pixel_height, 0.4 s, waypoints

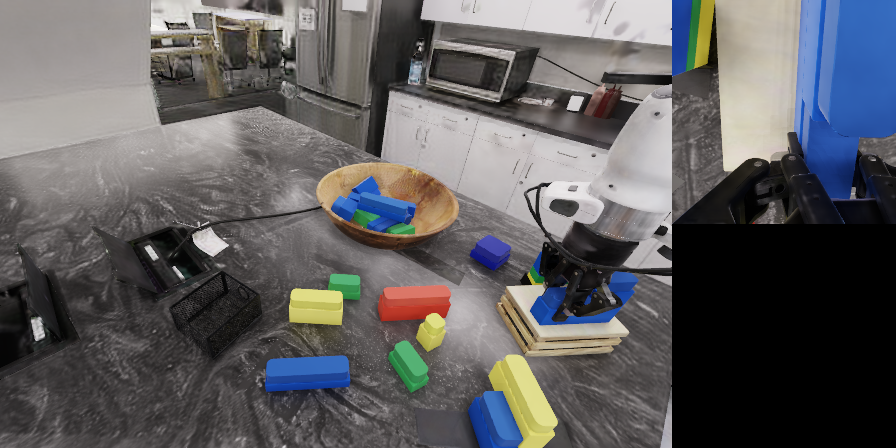R 385 408 356, 0 100 0, 9 0 -100, 32. Camera 496, 3 58 81, 100 -5 0

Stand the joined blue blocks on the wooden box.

R554308084500501499520
